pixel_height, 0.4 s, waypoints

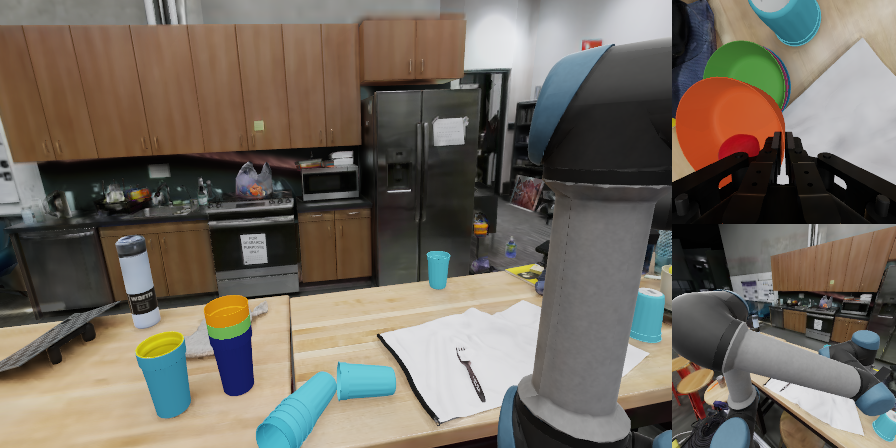R 595 384 769, 7 97 25, -25 26 -93, 4. Camera 540, -2 27 96, 100 6 0

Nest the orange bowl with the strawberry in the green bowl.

R604284135500500500496
